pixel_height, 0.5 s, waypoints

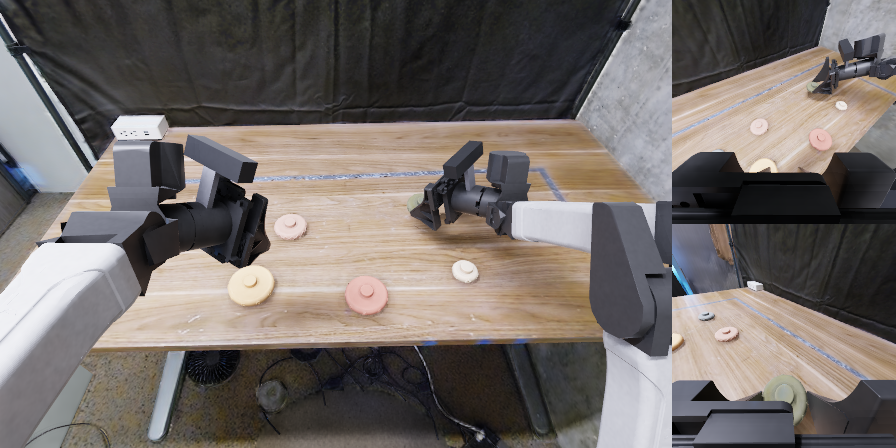R 187 547 560, -67 35 65, 68 -5 73, 65. L -130 419 354, 47 57 68, 82 2 -58, 40. Camera 626, -1 73 68, 100 1 0

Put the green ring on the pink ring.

R403218098498465499459 L283238194506536495500
